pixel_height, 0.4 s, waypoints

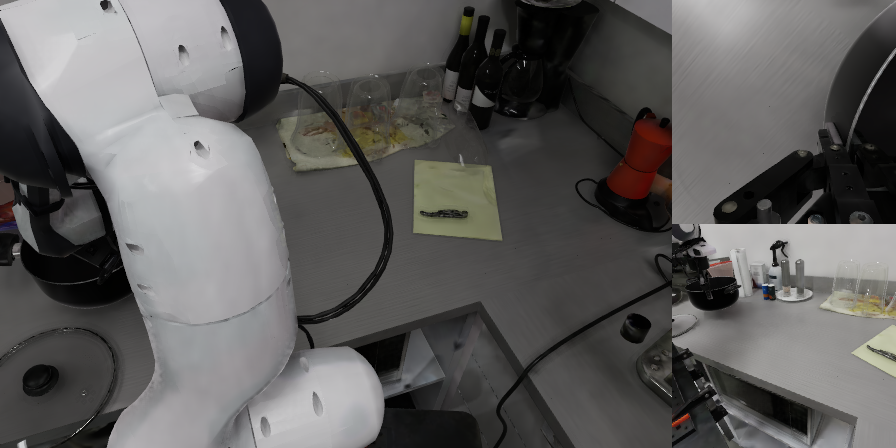R -381 732 581, -5 100 2, -89 -5 46, 5. Camera 874, 0 73 69, 100 0 0

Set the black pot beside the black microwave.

R104264130501511499495
